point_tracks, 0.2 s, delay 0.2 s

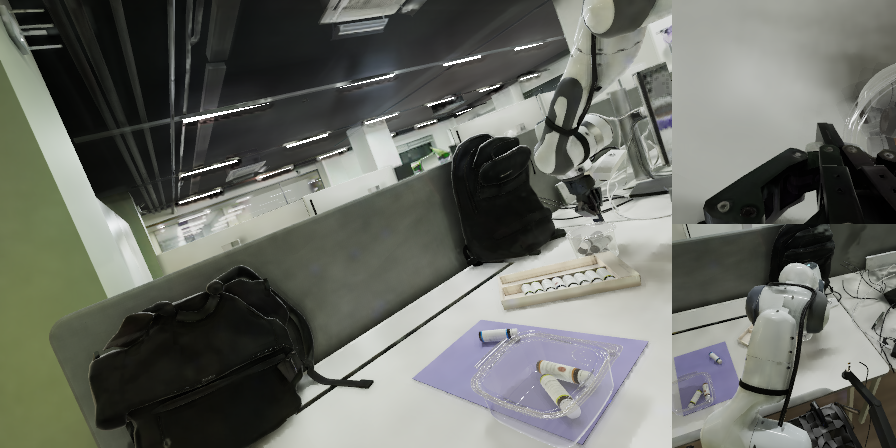R 771 -10 972, 54 82 16, -71 55 -44, 0. Camera 411, -37 -93 -6
0: (581.3, 186.0, 0.953)
1: (599.9, 218.5, 0.976)
2: (597.4, 222.3, 0.967)

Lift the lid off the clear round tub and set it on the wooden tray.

0: (582.2, 184.9, 0.945)
1: (601.1, 217.7, 0.968)
2: (598.6, 221.5, 0.960)
